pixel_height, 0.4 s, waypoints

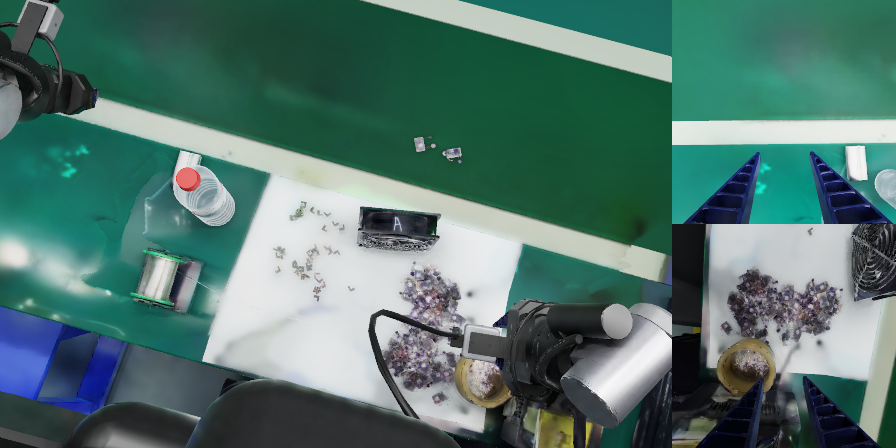R 229 923 -19, -29 96 4, 13 -1 99, 41. L -379 892 352, 11 90 42, 96 0 -27, 50. Camera 1056, 0 99 16, 100 0 0

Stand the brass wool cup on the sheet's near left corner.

R506355082499502502499 L080087164500500500501
